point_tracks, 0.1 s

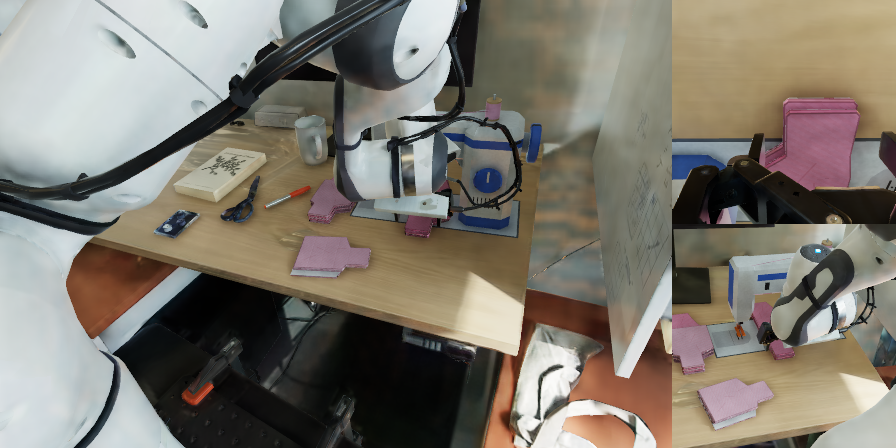R 184 -6 944, 20 59 78, -94 -12 33, 88. Camera 610, -11 -79 -60
0: (415.4, 185.7, 0.850)
1: (442.8, 224.0, 0.926)
2: (394.6, 218.4, 0.962)

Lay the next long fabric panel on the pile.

0: (415.4, 185.7, 0.850)
1: (441.3, 223.8, 0.927)
2: (396.0, 218.6, 0.961)
